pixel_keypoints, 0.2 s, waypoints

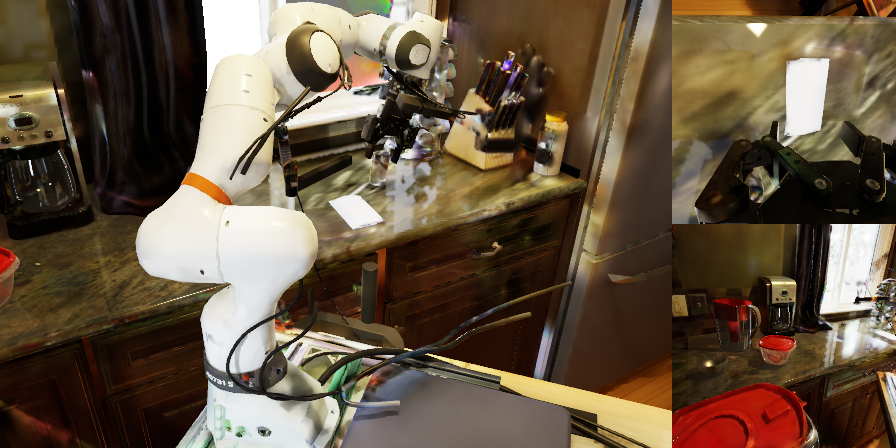R 112 -161 1442, -29 89 35, -87 -9 -49, 70. Camera 708, 0 -87 -49

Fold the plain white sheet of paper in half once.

R560337495559410494531404497
